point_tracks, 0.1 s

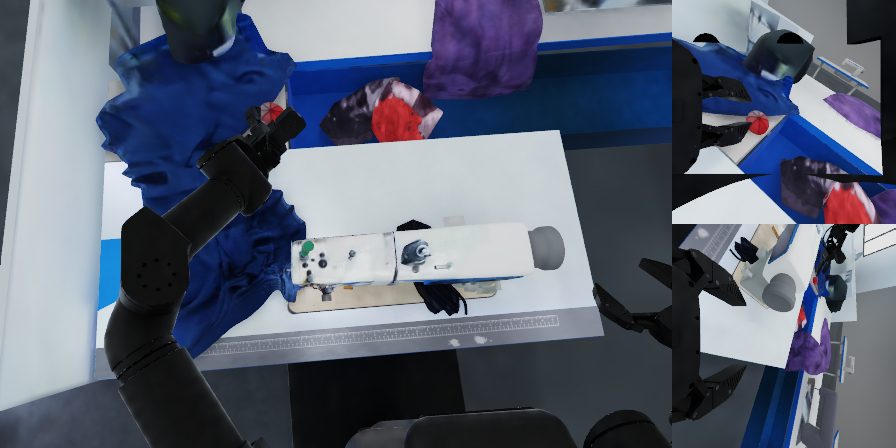R 571 93 796, -35 -59 73, 90 -44 7, 108. L -182 -263 960, -18 -61 77, 62 54 57, 42. Camera 948, 1 -21 -98
0: (667.1, 313.0, 0.708)
1: (584.6, 282.8, 0.791)
2: (636.8, 255.3, 0.800)
10: (265.1, 140.1, 0.868)
11: (272.1, 127.2, 0.978)
12: (254.2, 110.1, 0.942)

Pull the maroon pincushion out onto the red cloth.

10: (269.1, 138.5, 0.867)
11: (278.0, 126.5, 0.979)
12: (255.0, 110.3, 0.943)
